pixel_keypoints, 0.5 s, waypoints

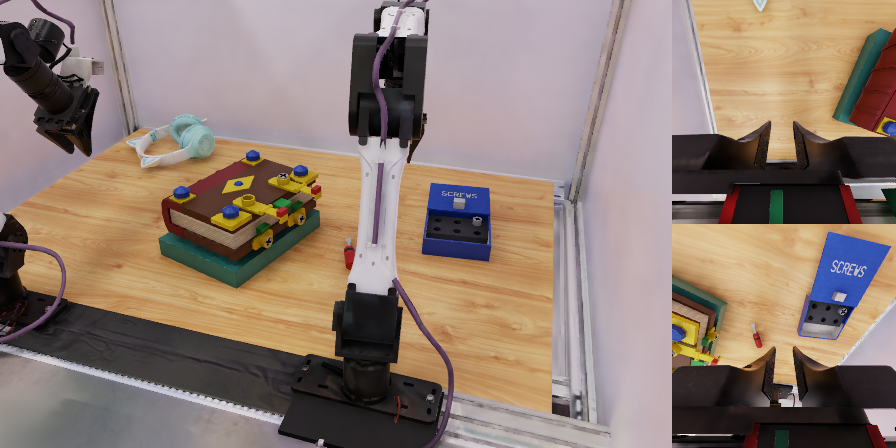R 117 -127 1076, 4 68 73, 100 0 -6, 27. L -478 -145 1095, 18 42 89, 95 16 -27, 35. Camera 623, 0 -86 -52

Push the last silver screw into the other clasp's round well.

R653372550634444548656445545 L205327500259387499232381501
